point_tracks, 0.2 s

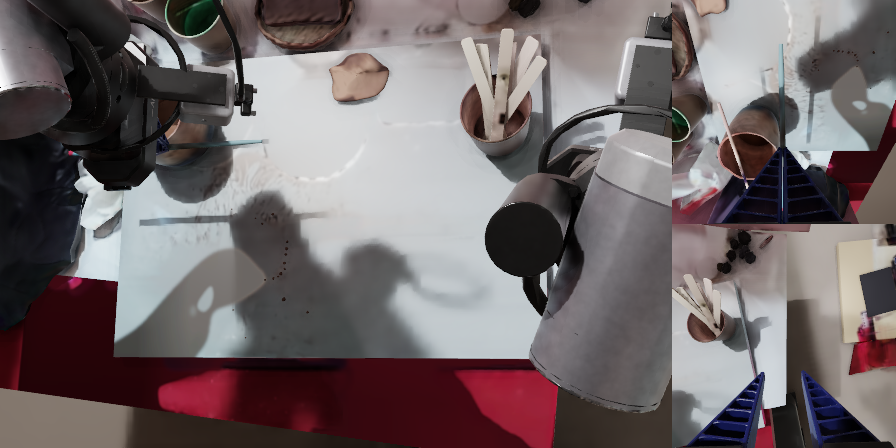R 230 -34 677, 31 -25 92, 95 16 -27, 39. L -163 -74 826, 24 17 95, -1 98 -18, 3. Camera 859, -25 -18 -95
0: (636.8, 218.2, 0.567)
1: (596.3, 173.7, 0.685)
2: (676.6, 185.1, 0.669)
10: (98.1, 105.8, 0.712)
11: (161.7, 156.7, 0.824)
12: (162.8, 132.5, 0.828)

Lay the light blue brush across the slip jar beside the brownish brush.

0: (637.0, 218.4, 0.567)
1: (596.0, 173.8, 0.685)
2: (677.3, 185.4, 0.669)
10: (85.1, 92.6, 0.709)
11: (151.0, 143.6, 0.822)
12: (151.4, 122.9, 0.826)
